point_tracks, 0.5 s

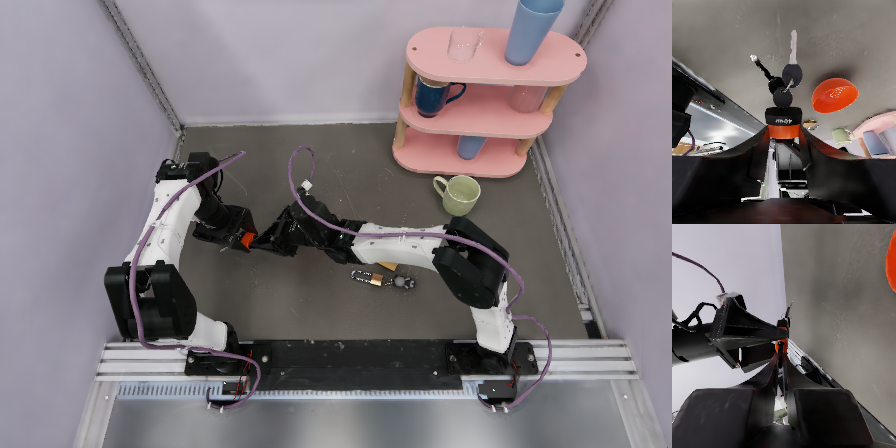R -178 39 880, -83 -8 56, 44 53 73, 7. L -209 38 894, 19 47 86, 33 -85 40, 42. Camera 949, -4 -49 -87
0: (298.9, 247.0, 0.813)
1: (255.2, 238.1, 0.870)
2: (262.0, 243.9, 0.890)
10: (224.0, 214.9, 0.790)
11: (252.1, 228.9, 0.906)
12: (240.8, 252.1, 0.881)

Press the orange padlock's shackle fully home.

0: (300.1, 247.5, 0.812)
1: (254.2, 236.8, 0.864)
2: (266.1, 246.5, 0.897)
10: (224.4, 215.6, 0.792)
11: (247.4, 237.1, 0.900)
12: (243.8, 244.6, 0.892)
